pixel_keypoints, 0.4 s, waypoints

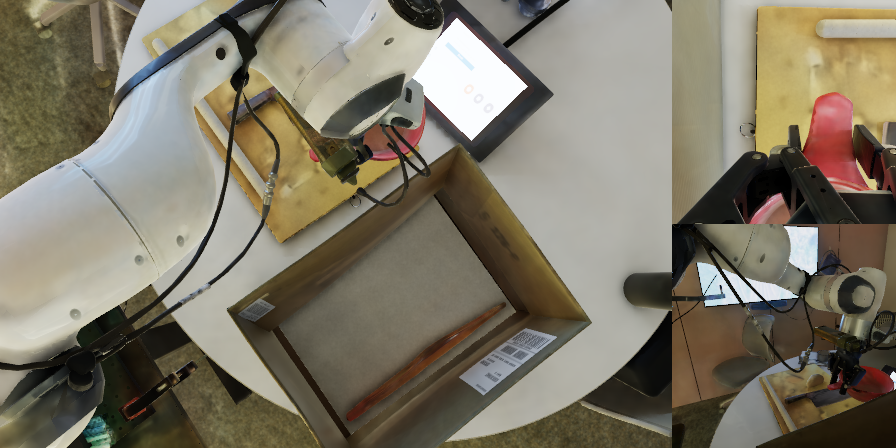R -14 -129 749, -27 27 93, -57 -82 7, 43. Camera 933, 5 -12 -99

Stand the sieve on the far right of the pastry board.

R512360620497410606491396602
